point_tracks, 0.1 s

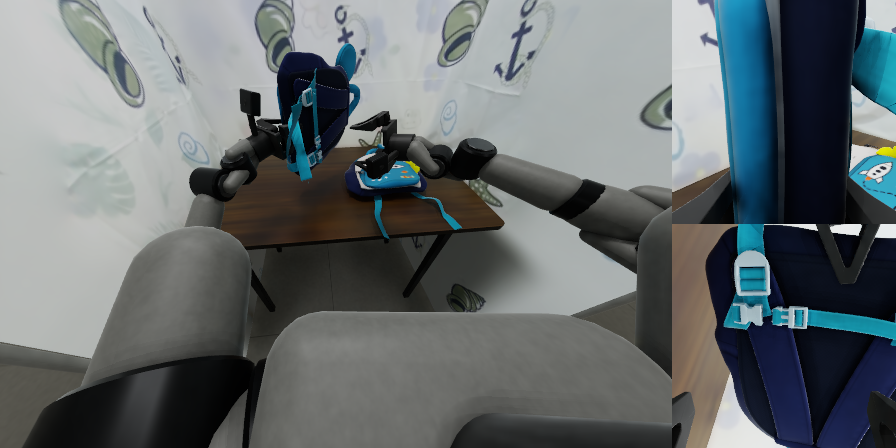R 54 -198 479, -84 -23 50, -20 -71 -67, 89. L -113 -257 493, 62 -66 42, 78 47 -42, 44. Base. Camera 426, 0 -69 -72
0: (405.4, 147.9, 0.419)
1: (359.8, 166.1, 0.515)
2: (354.5, 123.2, 0.442)
10: (256.5, 148.7, 0.443)
11: (301.6, 129.2, 0.480)
12: (284.8, 123.1, 0.506)
base: (0.000, 0.000, 0.000)

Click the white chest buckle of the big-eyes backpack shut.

0: (397.7, 144.2, 0.421)
1: (353.3, 163.1, 0.516)
2: (346.8, 120.1, 0.442)
10: (257.5, 148.8, 0.433)
11: (296.6, 124.5, 0.475)
12: (291.4, 123.6, 0.486)
